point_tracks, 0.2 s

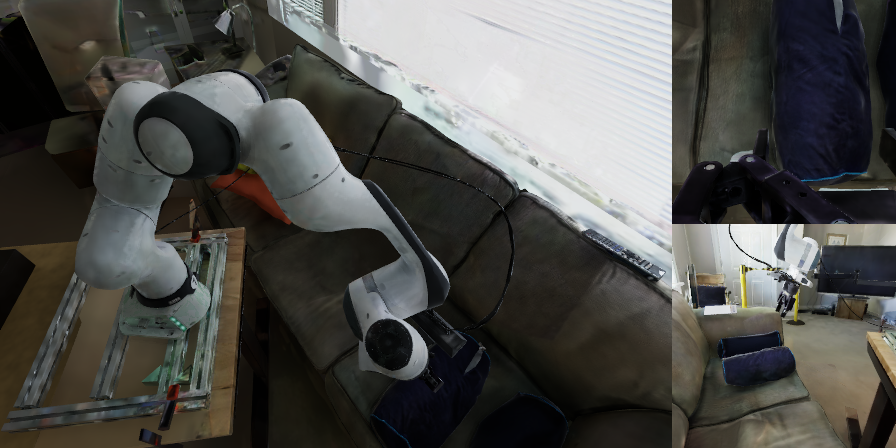R 186 321 766, 32 43 84, 64 56 -53, 81. Camera 1353, 0 -63 -78
0: (409.6, 357.8, 0.665)
1: (400.2, 346.0, 0.793)
2: (433.4, 380.1, 0.740)

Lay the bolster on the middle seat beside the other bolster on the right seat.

0: (410.1, 359.2, 0.666)
1: (400.5, 347.2, 0.794)
2: (433.8, 381.5, 0.741)
